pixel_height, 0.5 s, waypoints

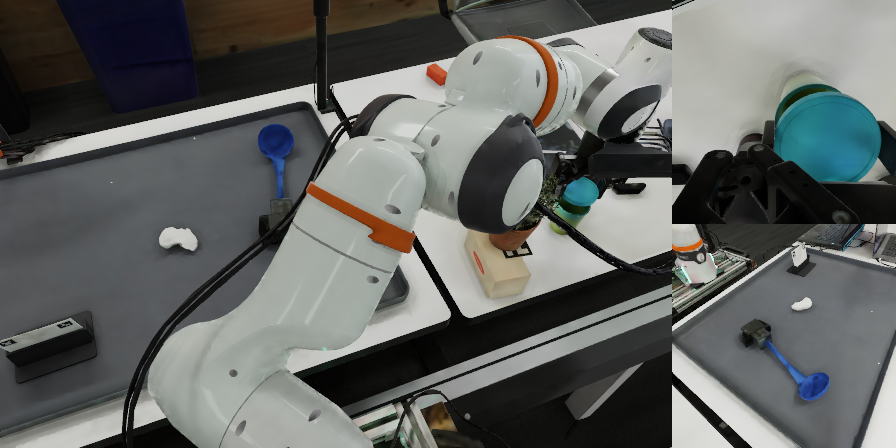R 470 774 710, 0 100 0, -100 0 1, 72. Camera 869, 0 77 64, 100 0 0

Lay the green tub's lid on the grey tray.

R568137204500478499460
